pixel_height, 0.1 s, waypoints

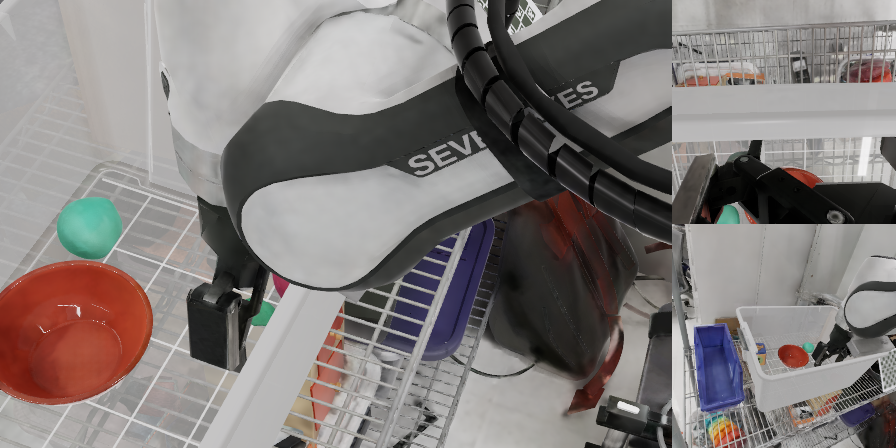R -55 621 433, -1 100 -1, -38 -1 -92, 88. Camera 845, 0 76 65, 100 0 0

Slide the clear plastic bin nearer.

R294326224500500498500
